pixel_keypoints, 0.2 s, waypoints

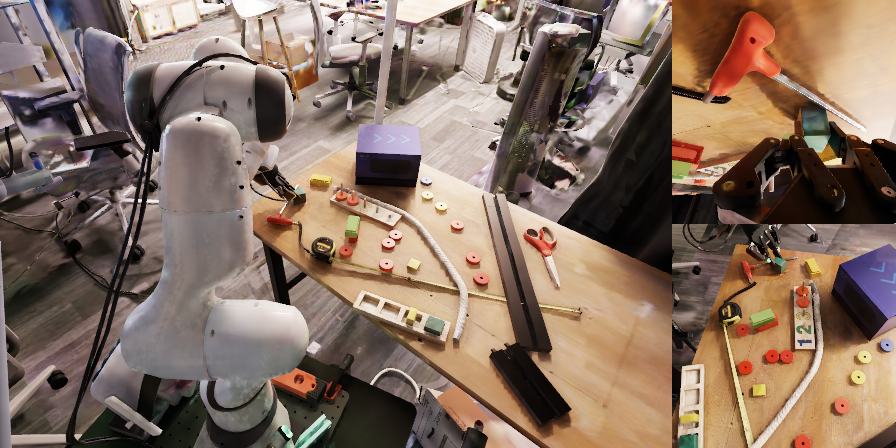R -125 -87 1198, 54 44 72, -40 -62 68, 27. Camera 781, -1 -73 -68

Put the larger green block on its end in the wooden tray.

R434411468461448477459444463
